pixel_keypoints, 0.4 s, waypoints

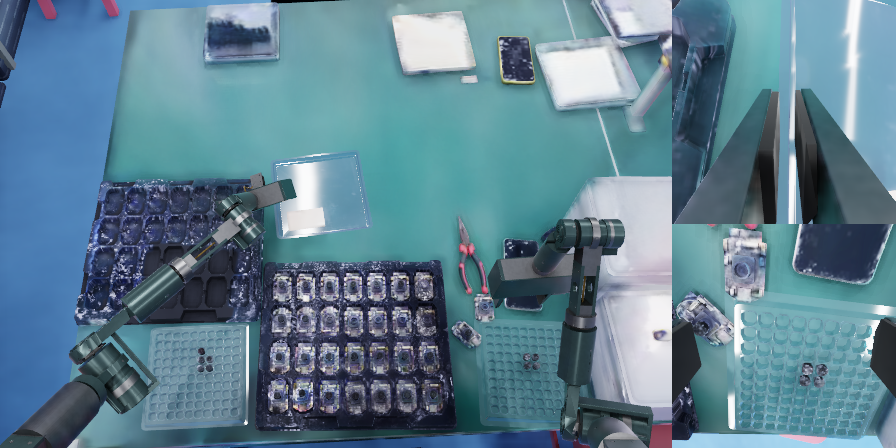R 366 149 1173, 1 48 88, 100 -7 2, 80. L -147 -67 1371, 20 -12 97, 93 -29 -23, 6. Camera 1245, -2 -46 -89

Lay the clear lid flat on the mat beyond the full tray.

R698575500 L424472514444463513437467512
